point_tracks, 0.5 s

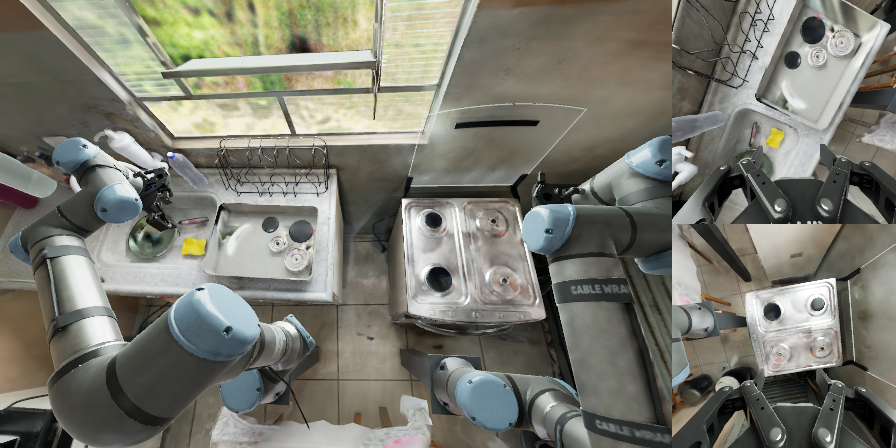R 510 20 672, 8 37 93, 20 -92 35, 80. L -509 -27 830, 8 37 93, 39 84 -37, 88. Camera 1083, -8 -37 -93
0: (573.6, 212.4, 0.561)
1: (539.8, 250.9, 0.655)
2: (537.1, 214.0, 0.690)
10: (143.6, 197.2, 0.719)
11: (175.1, 229.9, 0.810)
12: (169.6, 201.1, 0.850)

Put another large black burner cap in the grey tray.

0: (573.7, 212.6, 0.561)
1: (539.9, 251.0, 0.655)
2: (537.1, 214.0, 0.690)
10: (227.5, 173.2, 0.808)
11: (245.8, 205.6, 0.899)
12: (240.9, 179.4, 0.939)
